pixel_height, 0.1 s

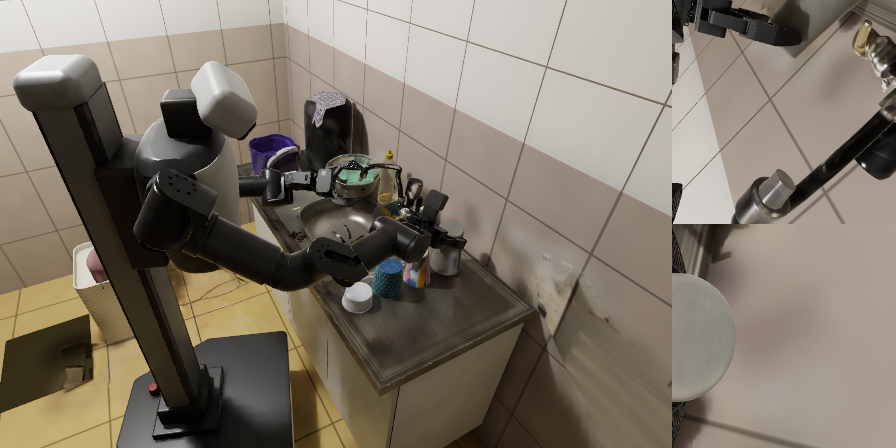R 365 803 1011, 67 47 58, 66 0 -75, 80. L 100 704 1145, 95 -13 -29, 12 -70 71, 92. Camera 936, 0 60 80, 100 0 0

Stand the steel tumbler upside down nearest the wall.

R452235127500499500513 L366184232500500500500
